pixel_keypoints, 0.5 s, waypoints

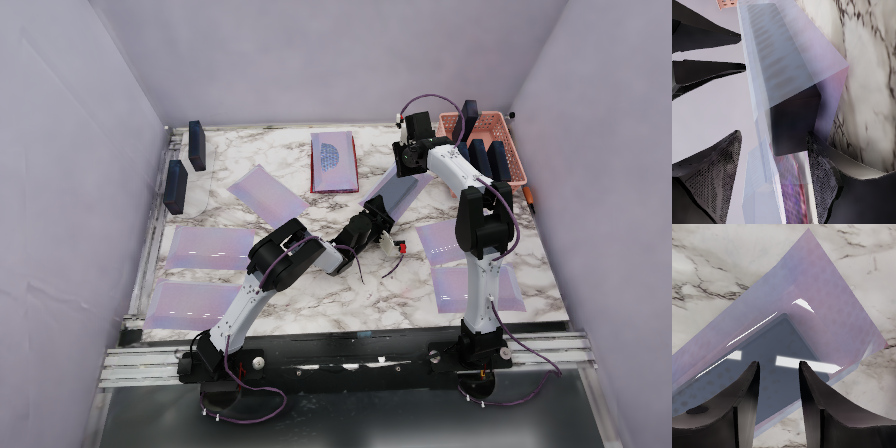R 206 -161 1119, -14 -8 99, 97 -20 12, 31. L 126 -51 1087, 65 -52 55, -15 63 77, 51. Camera 959, 1 -49 -87

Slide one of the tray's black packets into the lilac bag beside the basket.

R581422505561431505574428504 L521498505543479504549452497
